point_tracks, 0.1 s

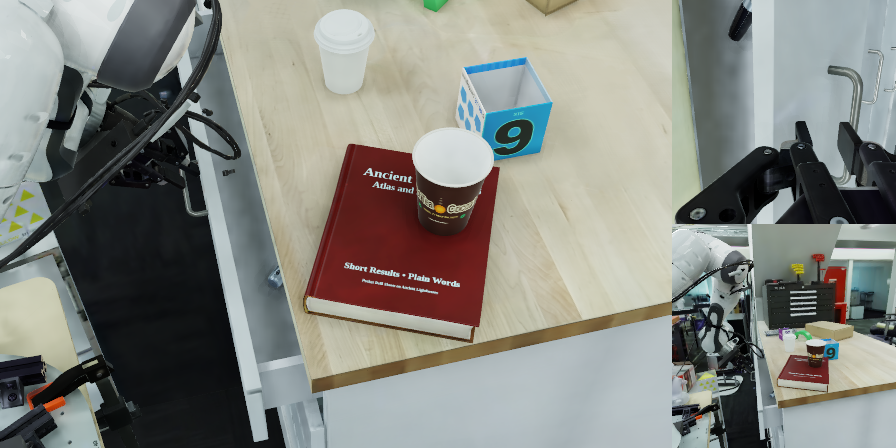R -217 -71 1275, 64 37 67, -73 56 39, 27. Camera 871, 0 -63 -78
0: (116.9, 137.9, 1.194)
1: (195.5, 164.8, 1.266)
2: (173.9, 183.7, 1.284)

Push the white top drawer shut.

0: (152.3, 134.8, 1.211)
1: (231.0, 156.1, 1.278)
2: (211.1, 175.5, 1.299)
